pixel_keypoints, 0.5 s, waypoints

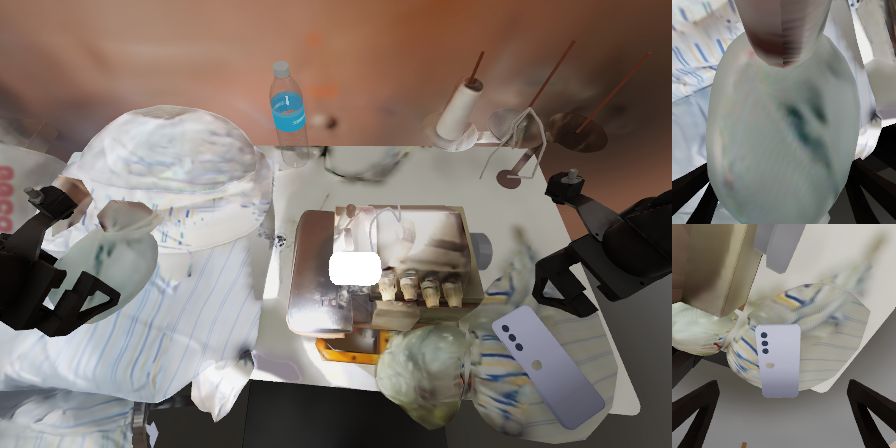R 304 72 385, 1 49 87, 91 -37 20, 99. L -329 80 392, 14 25 96, 91 35 -22, 89. Base. Camera 577, 0 -49 -87

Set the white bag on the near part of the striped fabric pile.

R821520500698612499768555501 L158638629278646608241620578 B500500500
